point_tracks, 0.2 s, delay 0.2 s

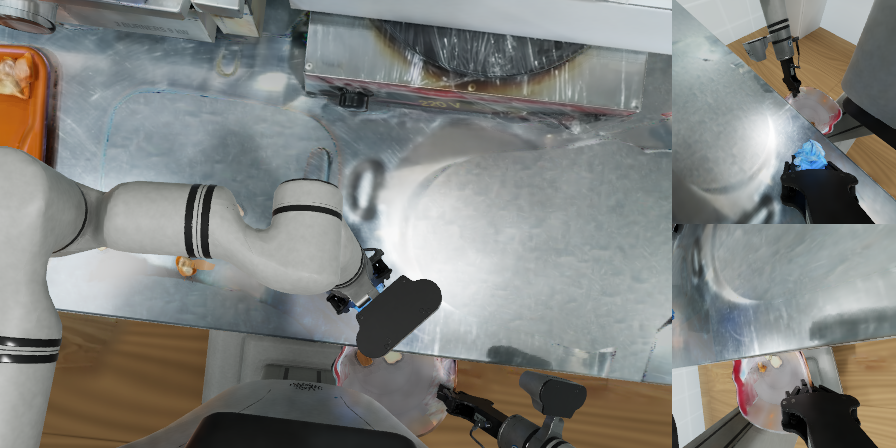R 181 275 884, -50 -17 85, 81 25 53, 4. L 41 93 739, 20 27 94, -78 63 -2, 37. Camera 808, 4 2 -100
0: (501.5, 427.0, 0.782)
1: (440.7, 390.8, 0.877)
2: (450.9, 392.0, 0.890)
10: (350.7, 276.0, 0.626)
11: (349.9, 305.0, 0.738)
12: (382.0, 278.8, 0.739)

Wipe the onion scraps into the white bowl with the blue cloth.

0: (501.4, 427.0, 0.782)
1: (441.5, 390.8, 0.878)
2: (450.0, 391.9, 0.889)
10: (314.9, 249.7, 0.624)
11: (333.2, 272.1, 0.737)
12: (343.5, 261.9, 0.737)
